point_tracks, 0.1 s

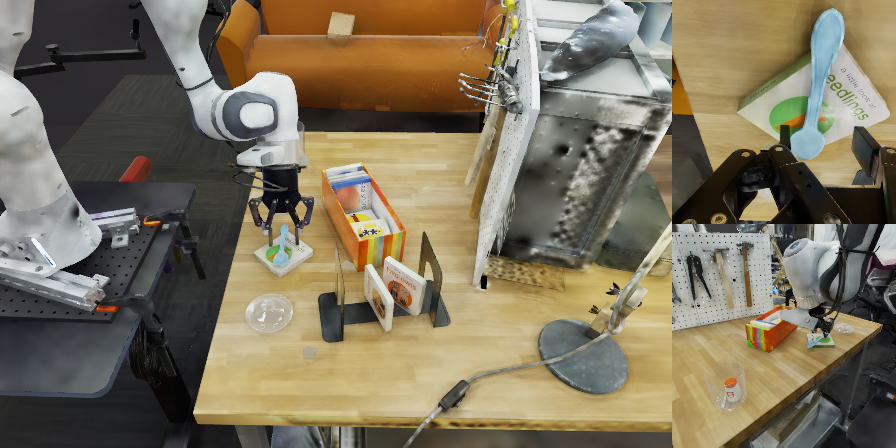R -114 36 979, 3 97 25, 100 -4 3, 52. Camera 724, 0 -74 -67
0: (280.8, 186.2, 0.949)
1: (267.6, 241.1, 0.977)
2: (300.5, 239.8, 0.980)

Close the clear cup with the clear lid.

0: (271.5, 191.7, 0.897)
1: (258.5, 247.0, 0.939)
2: (293.0, 245.5, 0.942)
